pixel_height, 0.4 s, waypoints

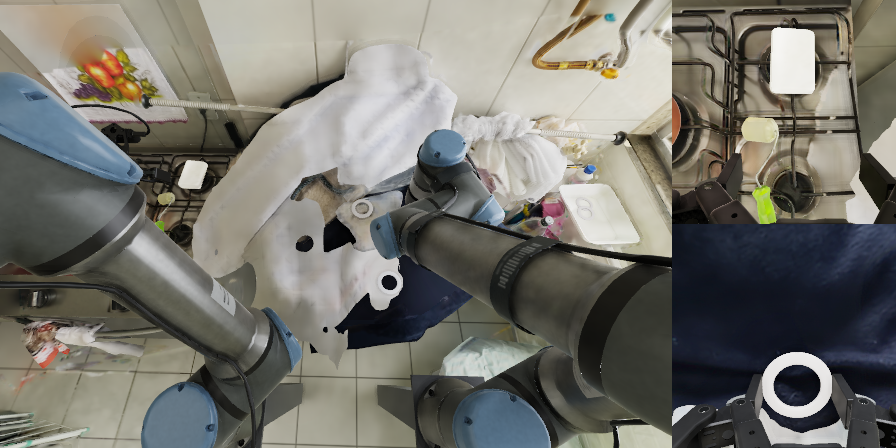R 199 708 378, 4 100 4, -2 4 -100, 56. L -535 691 507, 1 93 37, 100 0 -3, 88. Camera 901, -1 88 47, 100 1 0

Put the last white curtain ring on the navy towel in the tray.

R414219214500500500489 L155182210500500500500
